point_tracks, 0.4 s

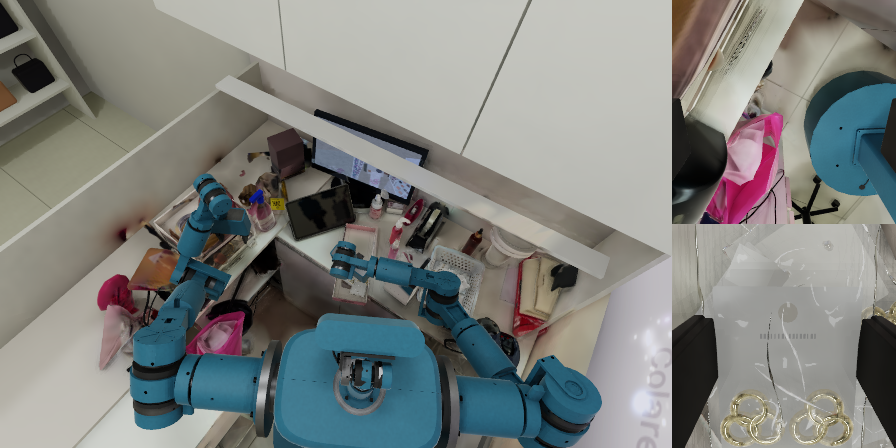R 64 176 1369, 11 36 92, 79 54 -31, 51. L -335 47 1211, 1 51 86, 99 9 -6, 72. Camera 1288, 2 -53 -85
0: (350.9, 263.1, 1.258)
1: (345.7, 266.3, 1.379)
2: (361.1, 277.4, 1.358)
10: (223.7, 219.4, 1.108)
11: (247.4, 239.6, 1.209)
12: (219.9, 237.1, 1.214)

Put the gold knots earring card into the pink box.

0: (350.8, 263.9, 1.267)
1: (346.2, 267.3, 1.388)
2: (360.7, 277.8, 1.367)
10: (223.8, 219.4, 1.108)
11: (247.4, 239.6, 1.209)
12: (219.9, 237.1, 1.214)
